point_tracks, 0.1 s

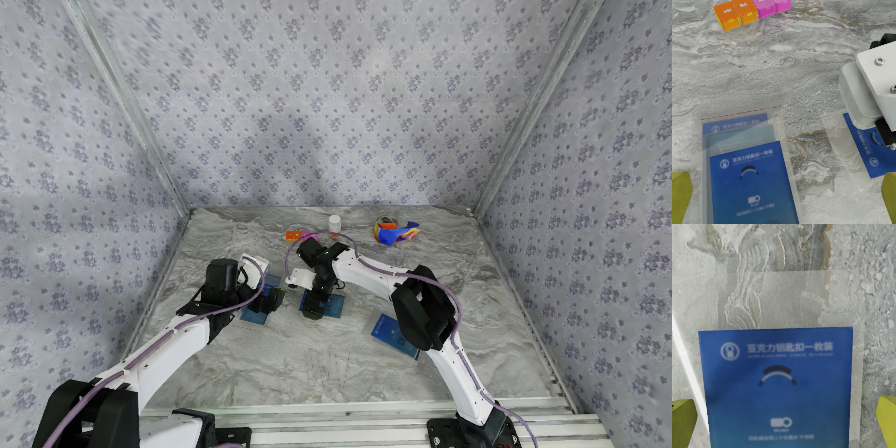R -62 227 870, -26 61 75, 22 -72 66, 92. L -197 168 790, 34 -7 94, 89 33 -30, 92. Camera 811, 1 -68 -73
0: (324.9, 280.1, 0.780)
1: (310.6, 315.4, 0.833)
2: (320.3, 282.7, 0.907)
10: (235.8, 298.0, 0.677)
11: (281.8, 292.8, 0.773)
12: (248.6, 276.8, 0.807)

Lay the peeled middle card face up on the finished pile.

0: (326.6, 282.2, 0.784)
1: (312.9, 317.9, 0.835)
2: (322.1, 285.1, 0.911)
10: (235.8, 298.0, 0.677)
11: (281.9, 292.9, 0.773)
12: (248.5, 276.7, 0.807)
